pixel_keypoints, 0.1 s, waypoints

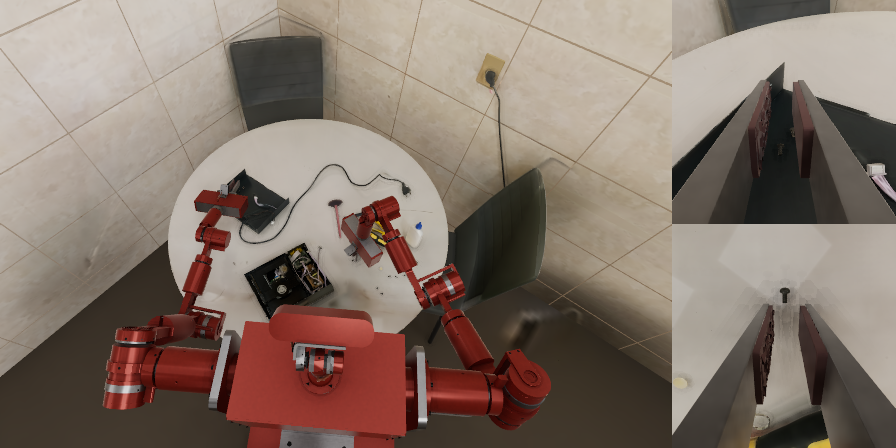R 72 112 1333, -6 45 89, -54 -76 35, 14. L -375 -150 1426, 15 -60 78, 99 15 -7, 12. Camera 1225, 3 -51 -86

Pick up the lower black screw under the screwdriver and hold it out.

R524528501522552502519544499 L388469502403443503398441502
